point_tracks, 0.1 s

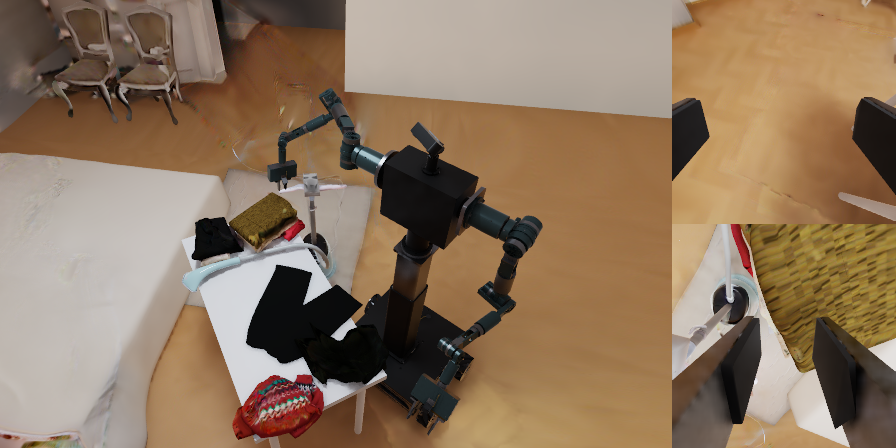R -295 -200 2497, -8 73 68, -89 25 -38, 28. L 300 715 1633, -49 87 6, -76 -46 46, 80. Base. Head -29 49. Camera 1845, 0 -71 -71
0: (282.4, 169.9, 2.415)
1: (286.4, 186.6, 2.506)
2: (278.2, 188.6, 2.488)
10: (436.2, 394.6, 1.626)
11: (407.9, 414.0, 1.656)
12: (431.5, 432.3, 1.610)
base: (0.000, 0.000, 0.000)
head: (-0.498, 0.849)

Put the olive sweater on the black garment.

0: (282.1, 170.7, 2.420)
1: (285.7, 187.6, 2.510)
2: (277.8, 189.4, 2.492)
10: (436.3, 394.6, 1.626)
11: (408.0, 414.1, 1.656)
12: (431.6, 432.3, 1.610)
base: (0.000, 0.000, 0.001)
head: (-0.497, 0.849)
